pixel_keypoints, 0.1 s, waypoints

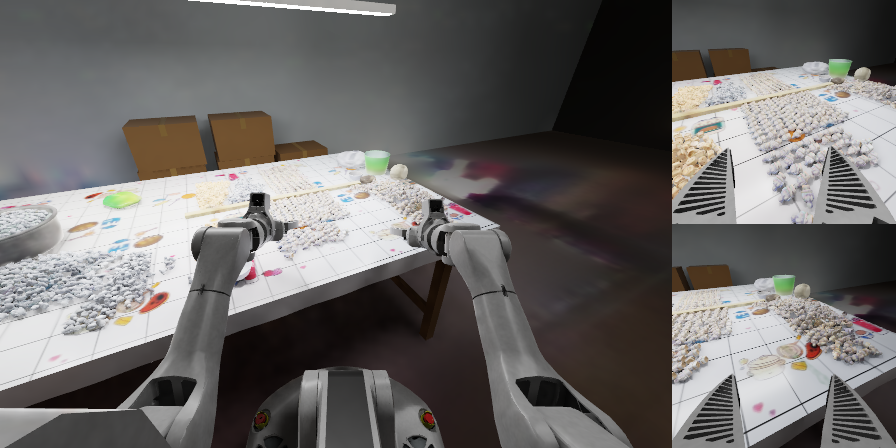R 245 22 879, -2 -5 100, 100 1 2, 119. L -189 -3 871, 3 -10 99, 100 1 -2, 119. Base. Camera 558, 0 -86 -51

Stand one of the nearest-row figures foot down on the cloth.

R588515500 L431505500 B513514482
